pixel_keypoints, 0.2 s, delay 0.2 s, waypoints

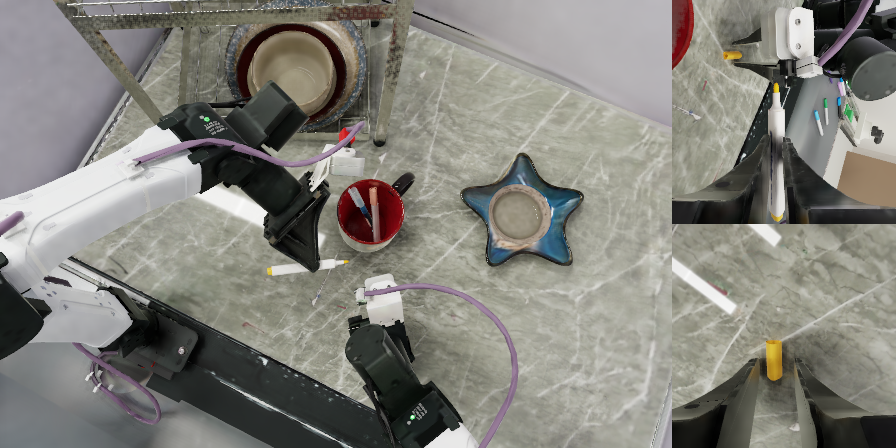R 66 181 729, -13 -40 91, 97 -26 3, 30. L -28 46 593, 69 63 34, 10 38 -92, 11. Camera 777, -1 -23 -97

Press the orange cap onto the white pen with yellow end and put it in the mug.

R556734517525661512549651513 L432448510496544496496536480
